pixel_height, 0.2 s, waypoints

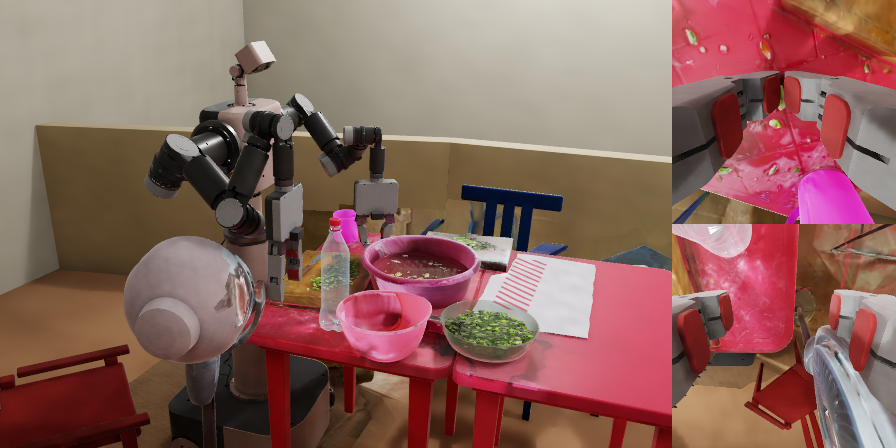R -129 701 1446, -1 100 0, -34 0 -94, 106. L 131 836 1992, -1 100 0, -99 -1 -13, 14. Camera 844, 0 34 94, 100 0 0

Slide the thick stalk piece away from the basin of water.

R286287143500500500501 L373254006500482500499
